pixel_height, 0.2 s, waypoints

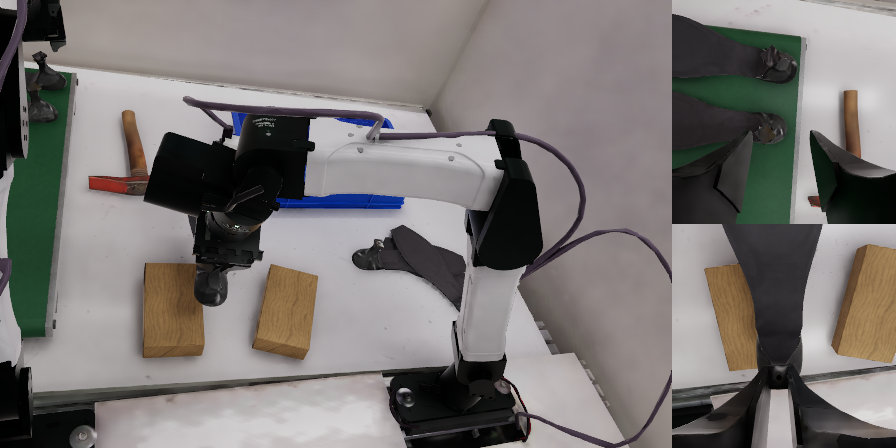R 18 562 449, -6 87 49, 99 0 12, 14. L -317 534 778, -13 67 73, 94 -15 31, 46. Camera 715, 22 69 69, 95 -30 0

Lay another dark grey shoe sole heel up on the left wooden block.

R197272138497489498486 L034041180500500500501
